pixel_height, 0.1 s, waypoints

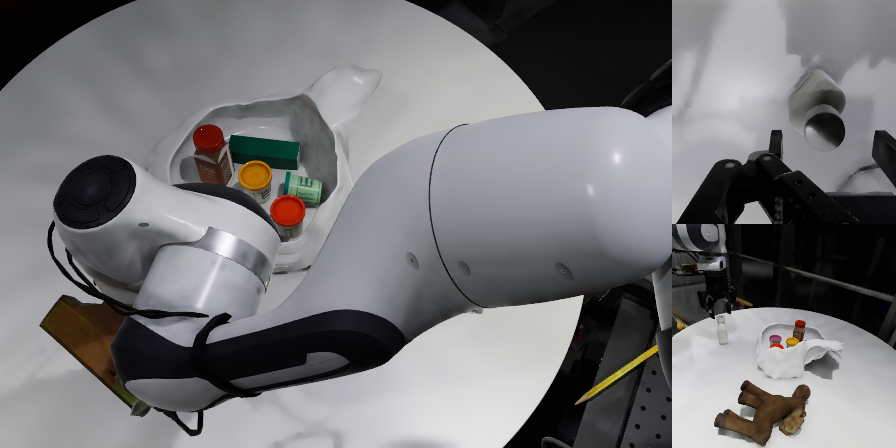R -176 803 303, 3 100 2, -77 1 63, 65. Camera 929, 0 87 50, 100 0 0

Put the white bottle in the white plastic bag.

R184347102497499504495
